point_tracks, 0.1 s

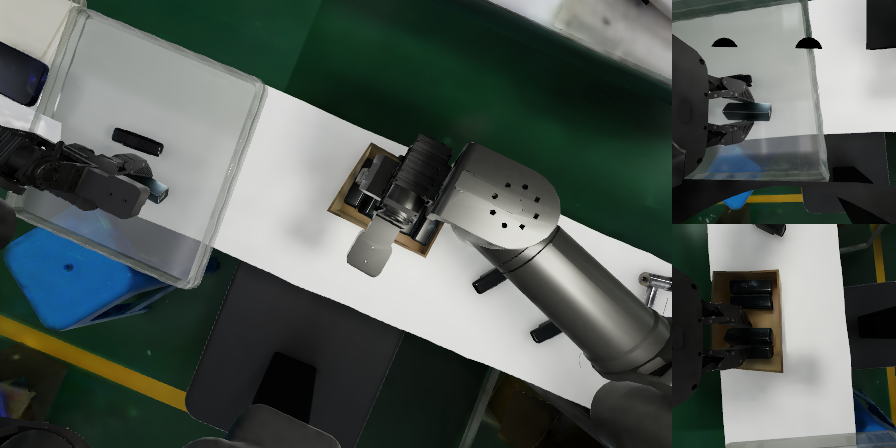R 83 -63 662, 2 -5 100, -88 -47 -1, 38. L -364 -75 670, 1 -5 100, -48 88 5, 39. Camera 718, -1 5 -100
0: (390.4, 185.9, 0.542)
1: (395.5, 196.8, 0.662)
2: (367.6, 181.7, 0.662)
10: (93.7, 178.7, 0.550)
11: (130.5, 197.5, 0.672)
12: (145.0, 169.0, 0.669)

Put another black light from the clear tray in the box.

0: (391.8, 187.2, 0.544)
1: (399.6, 199.6, 0.665)
2: (365.8, 181.3, 0.664)
10: (93.7, 178.7, 0.550)
11: (135.3, 188.0, 0.671)
12: (140.2, 178.4, 0.670)
